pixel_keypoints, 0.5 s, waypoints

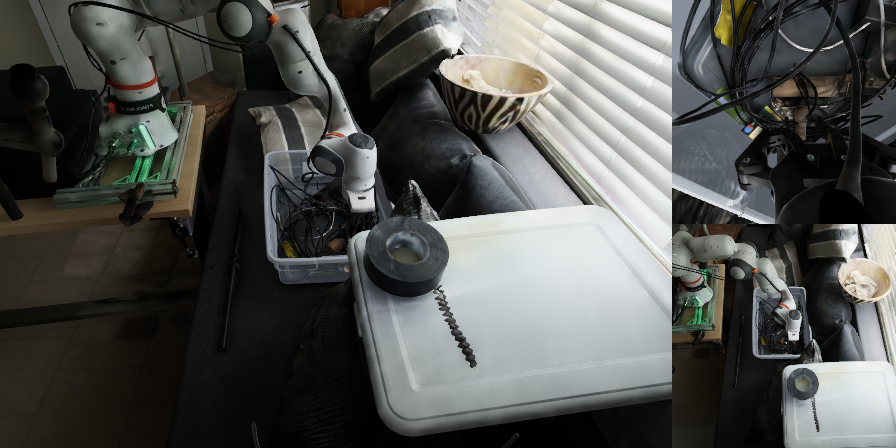R 55 43 1295, -2 74 67, 60 -52 60, 50. Camera 624, 0 -75 -66

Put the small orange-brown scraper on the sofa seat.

R521483507513537505526519505
